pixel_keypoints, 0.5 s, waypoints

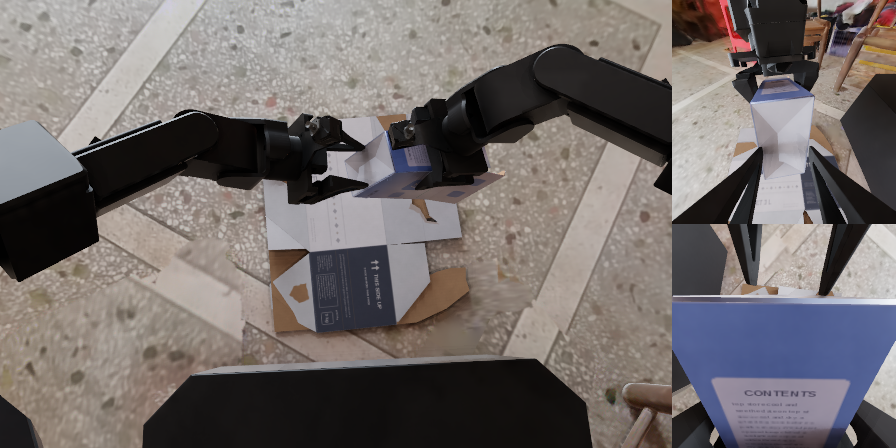R 116 -85 688, -44 30 84, -21 -95 22, 64. L 29 -78 654, 89 4 46, 7 97 -22, 51. Camera 950, 4 -24 -97

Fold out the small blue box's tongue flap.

R642350500590444502577376498 L435399495521456495518376496
